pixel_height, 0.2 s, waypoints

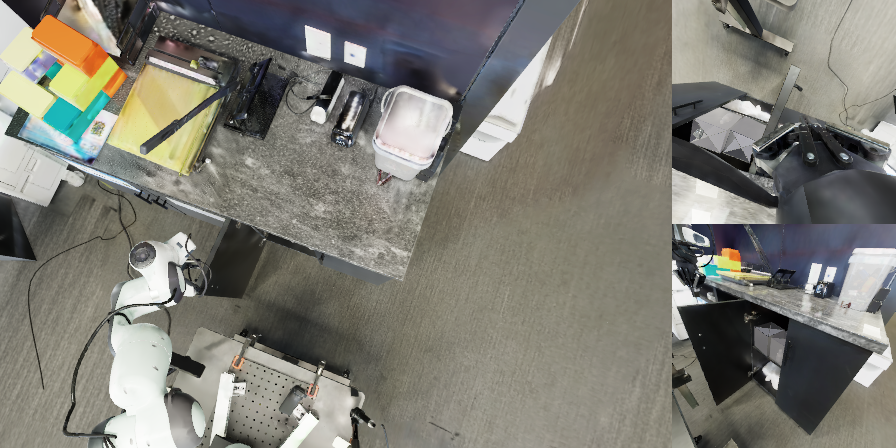R -485 1463 126, 1 100 1, -100 1 -1, 0. Camera 1833, 0 98 18, 100 0 0

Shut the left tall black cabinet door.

R194266333502500500499
